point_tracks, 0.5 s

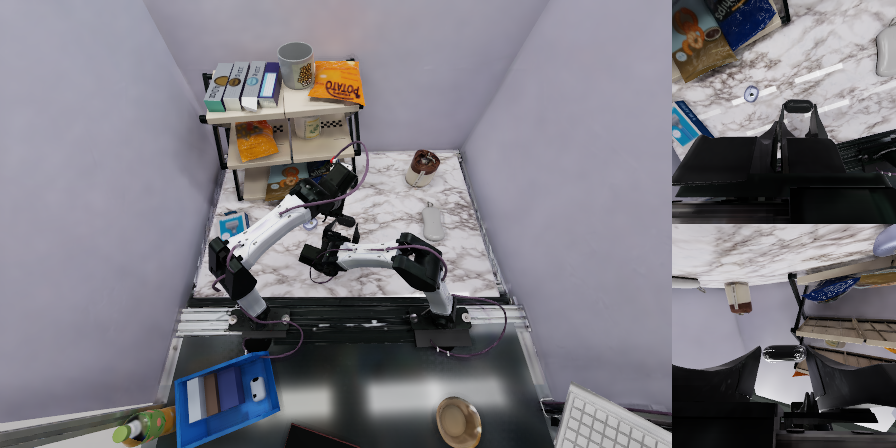R 32 6 944, 24 -54 81, -96 -27 11, 69. L -4 -49 860, 17 -14 98, 96 24 -13, 0. Camera 964, 0 -49 -87
0: (336.9, 246.1, 0.847)
1: (357.1, 229.0, 0.939)
2: (333.1, 222.2, 0.949)
10: (327.3, 212.2, 0.743)
11: (337.6, 209.5, 0.859)
12: (331.6, 208.1, 0.862)

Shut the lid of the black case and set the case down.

0: (356.6, 244.0, 0.866)
1: (366.9, 242.0, 0.979)
2: (354.8, 237.4, 0.988)
10: (327.3, 212.2, 0.743)
11: (337.6, 209.4, 0.859)
12: (331.7, 208.0, 0.862)
